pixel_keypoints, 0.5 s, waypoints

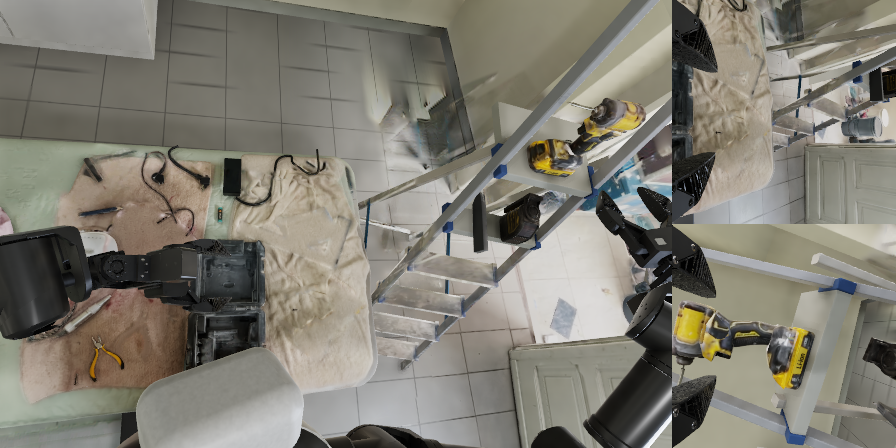R 561 -66 810, -11 -78 62, -99 10 -6, 74. L -208 104 807, 57 14 81, 6 98 -21, 76. Camera 1239, 27 -34 -90

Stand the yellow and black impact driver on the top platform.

done
